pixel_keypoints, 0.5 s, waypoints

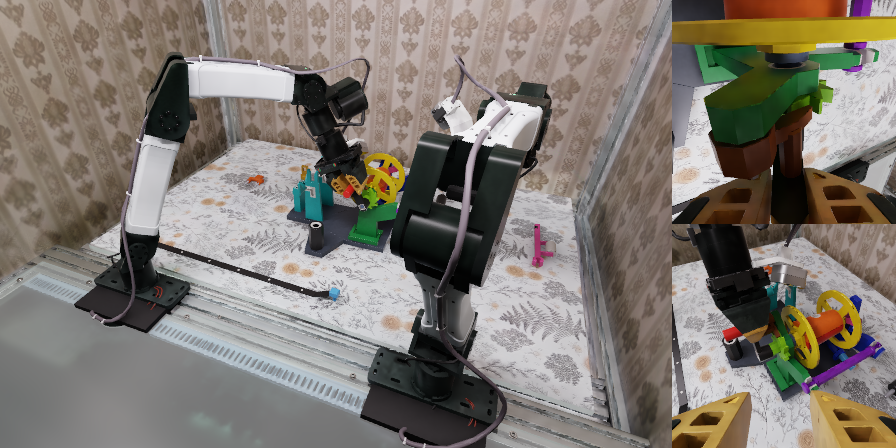R 165 -114 726, -57 -3 82, 77 -38 52, 32. L 40 -71 850, 44 83 35, 82 -21 -53, 17. Camera 598, 0 -82 -58

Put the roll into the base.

R646397501580414500598402500 L486360487522431484502440493
